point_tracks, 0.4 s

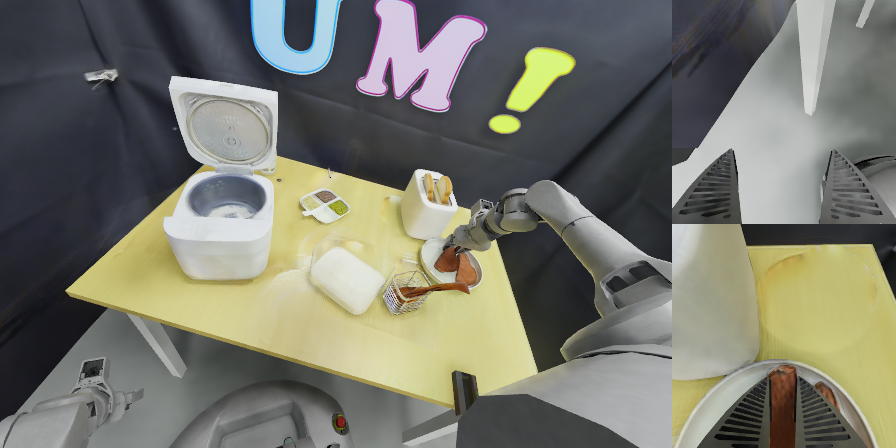R 395 85 932, -7 35 93, 96 29 -3, 30. L -566 443 679, -44 41 80, 88 1 48, 119. Base. Head -21 46. Camera 656, 18 -70 -69
0: (469.3, 238.0, 0.820)
1: (443.7, 246.6, 0.933)
2: (457.9, 250.8, 0.931)
10: (97.7, 406.9, 0.583)
11: (143.9, 392.6, 0.712)
12: (72.8, 409.5, 0.646)
base: (0.000, 0.000, 0.000)
head: (-0.360, 0.808)

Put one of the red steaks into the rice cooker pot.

0: (482.4, 224.9, 0.764)
1: (456.1, 238.4, 0.873)
2: (462.0, 240.0, 0.874)
10: (97.7, 407.0, 0.583)
11: (144.0, 392.6, 0.713)
12: (72.9, 409.5, 0.646)
